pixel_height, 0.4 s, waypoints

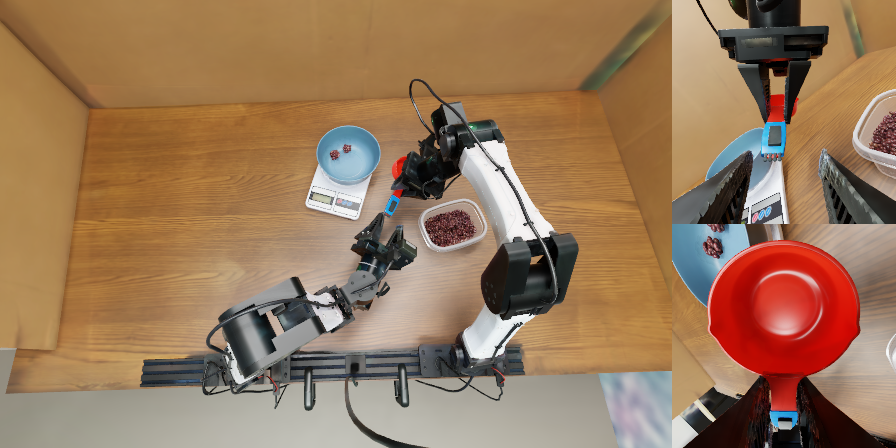R 131 733 349, -50 86 3, 81 48 -34, 18. L 106 739 265, 40 1 92, 79 51 -35, 50. Camera 908, -2 94 34, 100 2 0

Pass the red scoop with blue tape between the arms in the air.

R399189175500500500488 L392212170500498500499
